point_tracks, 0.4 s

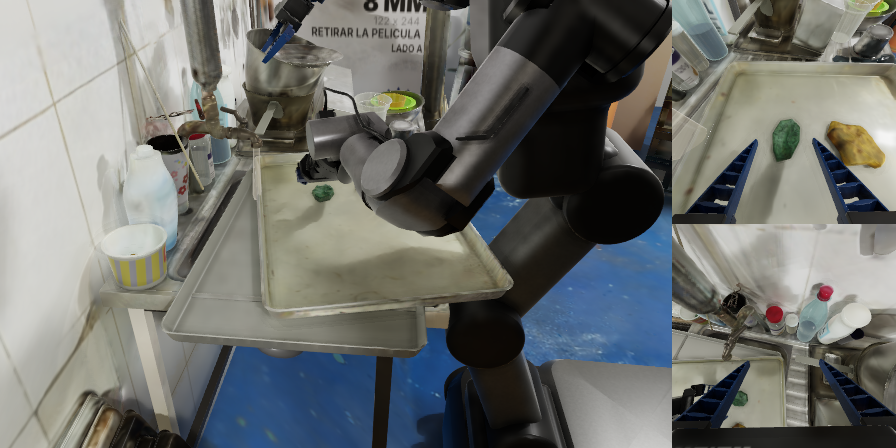R -156 -387 1204, -61 72 33, -14 -50 85, 100. L -25 -95 1161, -17 16 97, 98 -11 19, 76. Camera 748, 0 -86 -51
0: (298.0, 7.1, 1.164)
1: (267.6, 59.0, 1.153)
2: (266.3, 46.8, 1.255)
10: (333.4, 165.3, 1.045)
11: (345.8, 178.1, 1.170)
12: (302.7, 182.4, 1.152)

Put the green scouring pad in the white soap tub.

0: (298.1, 7.2, 1.164)
1: (267.7, 59.2, 1.152)
2: (266.3, 46.9, 1.255)
10: (332.6, 171.3, 1.063)
11: (345.0, 183.5, 1.189)
12: (302.6, 187.9, 1.171)
